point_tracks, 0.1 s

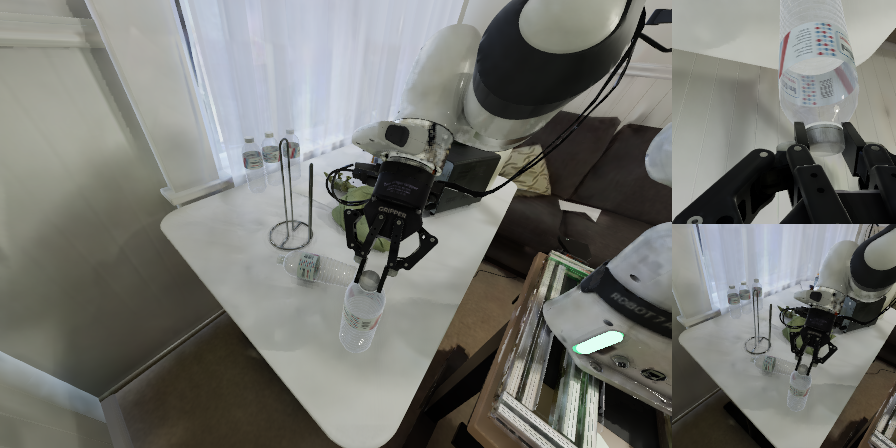R 50 80 333, -32 95 6, 90 32 -29, 30. Camera 457, 6 -77 -63
0: (397.9, 200.3, 0.326)
1: (354.8, 272.1, 0.340)
2: (386.9, 285.3, 0.326)

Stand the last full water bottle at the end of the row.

0: (398.6, 197.6, 0.323)
1: (365.0, 274.1, 0.333)
2: (378.1, 279.4, 0.327)
